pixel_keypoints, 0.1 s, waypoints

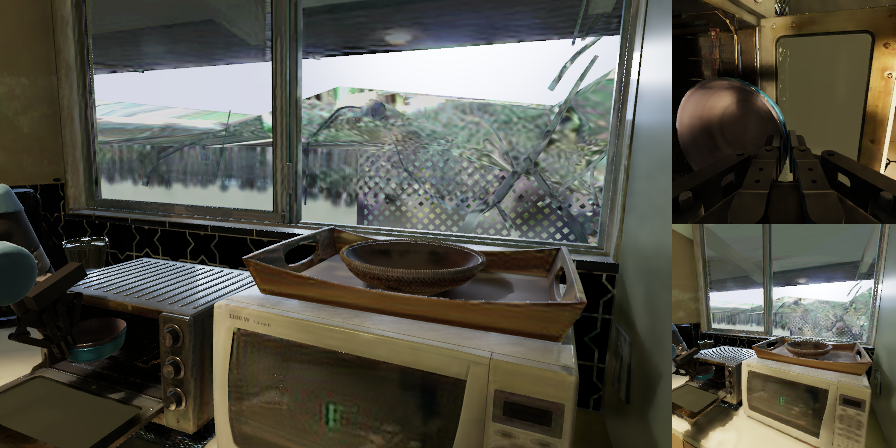R -483 216 785, 12 87 47, -36 48 -80, 6. Camera 546, 1 -99 -16

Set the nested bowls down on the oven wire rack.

R214595529246668522236679529
